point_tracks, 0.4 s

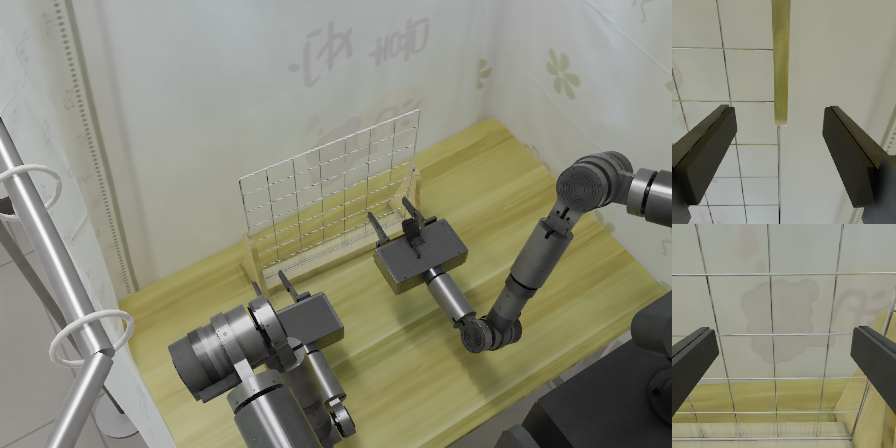R 103 -25 1425, -46 -73 50, 89 -39 26, 69. L -123 110 1378, -46 -71 54, -89 37 -26, 45. Camera 1364, 0 -56 -83
0: (422.1, 258.2, 1.365)
1: (369.5, 220.1, 1.413)
2: (409.4, 202.6, 1.436)
10: (297.3, 334.0, 1.314)
11: (253.8, 290.1, 1.370)
12: (285.8, 276.3, 1.387)

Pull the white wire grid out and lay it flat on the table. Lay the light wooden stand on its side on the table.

0: (399.5, 247.5, 1.374)
1: (348.1, 210.1, 1.423)
2: (388.1, 192.8, 1.446)
10: (288.4, 320.4, 1.337)
11: (246.0, 277.7, 1.393)
12: (277.5, 264.3, 1.409)
